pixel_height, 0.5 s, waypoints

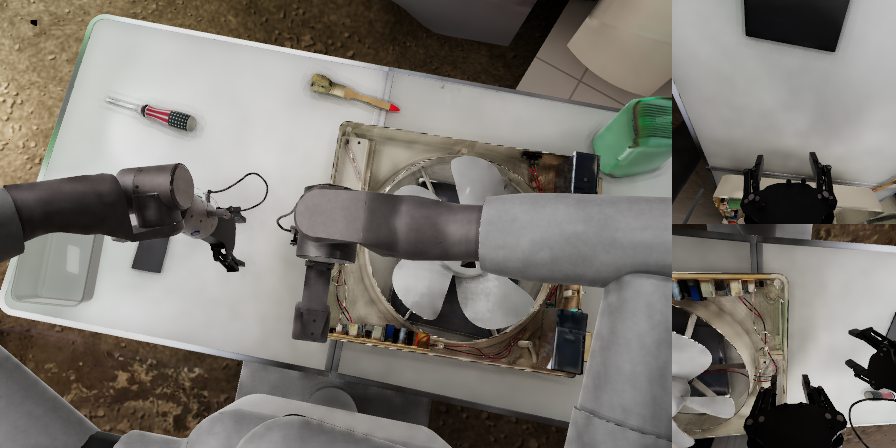R -25 875 153, -5 99 9, -99 -7 16, 35. L -166 950 170, 25 97 -5, -1 5 100, 70. Camera 1019, 0 98 21, 100 0 0

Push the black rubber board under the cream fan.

R322241155501500499501 L239241069500500500501
